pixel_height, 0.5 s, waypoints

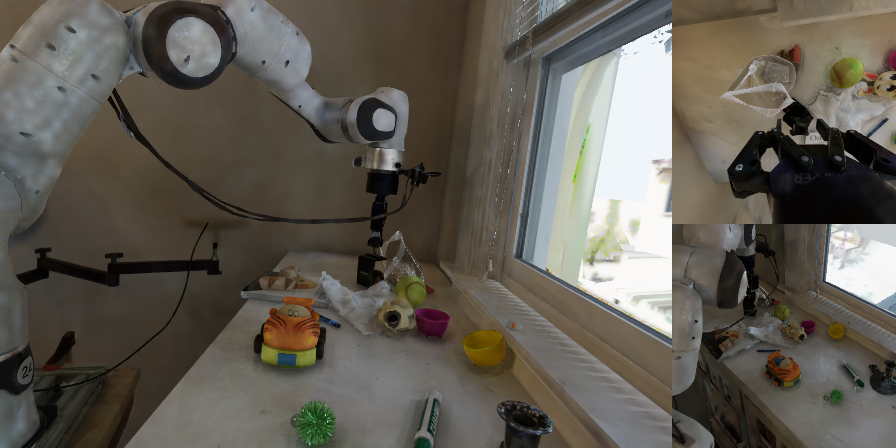R 109 160 889, 0 100 0, -17 0 -98, 65. Camera 266, 1 14 99, 100 -8 0

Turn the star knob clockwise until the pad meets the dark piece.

R376242107500500500500
